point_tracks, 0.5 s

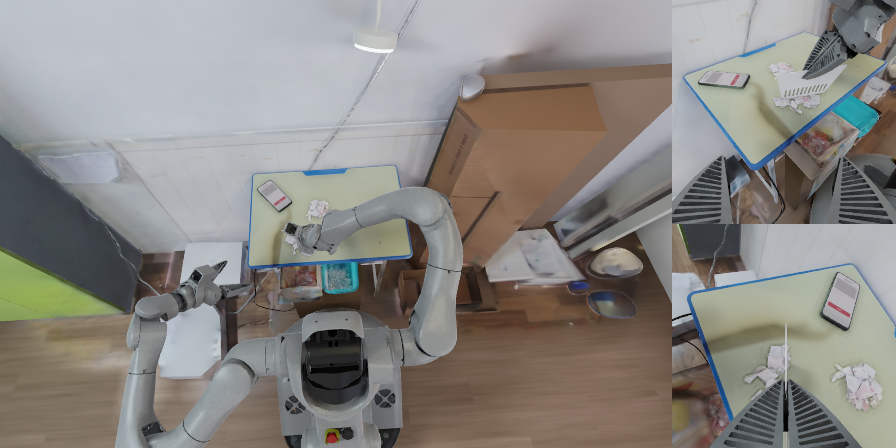R -134 52 1367, -29 3 96, 38 -91 14, 1. L -339 174 1250, 48 -20 85, 78 54 -31, 119. Camera 1327, -2 -47 -88
0: (307.3, 238.2, 1.252)
1: (299.3, 240.5, 1.366)
2: (301.5, 235.3, 1.369)
10: (210.7, 286.6, 1.147)
11: (251.9, 286.5, 1.228)
12: (223.9, 262.8, 1.271)

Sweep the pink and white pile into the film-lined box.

0: (305.7, 247.3, 1.241)
1: (296.4, 250.3, 1.352)
2: (297.7, 245.2, 1.355)
10: (210.7, 286.6, 1.147)
11: (251.9, 286.5, 1.229)
12: (223.9, 262.8, 1.271)
